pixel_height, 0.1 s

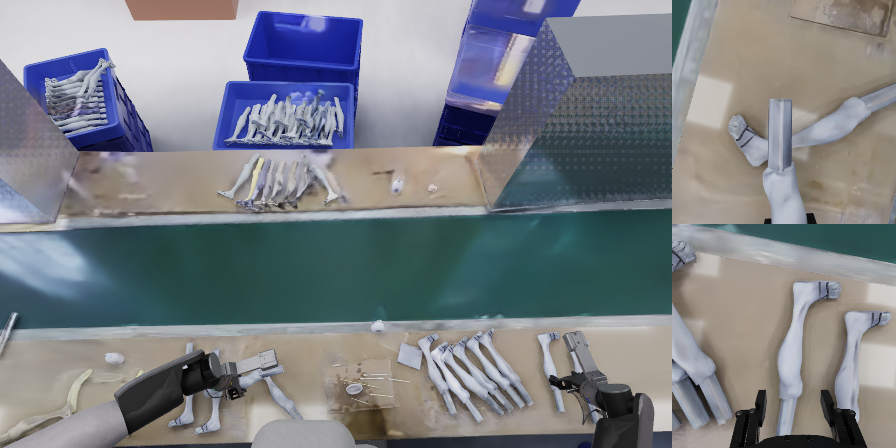R 647 1204 187, 9 93 35, 98 -15 13, 51. L -261 1228 171, 14 99 5, 31 0 -95, 32. Camera 1309, 1 87 49, 100 -1 0

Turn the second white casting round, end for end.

R564377105500500500499 L242386080499449500468
